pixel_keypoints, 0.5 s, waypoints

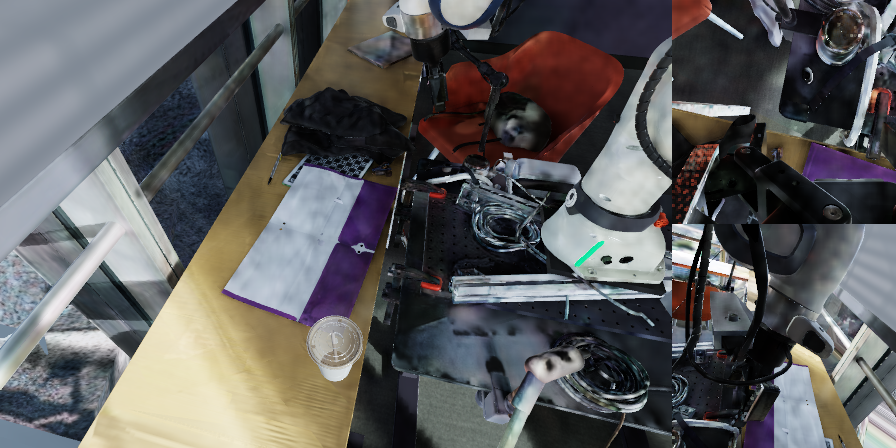R 227 -282 829, 33 52 79, -3 84 -54, 84. Camera 753, 0 -65 -76

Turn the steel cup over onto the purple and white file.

R604328596625355559637394557
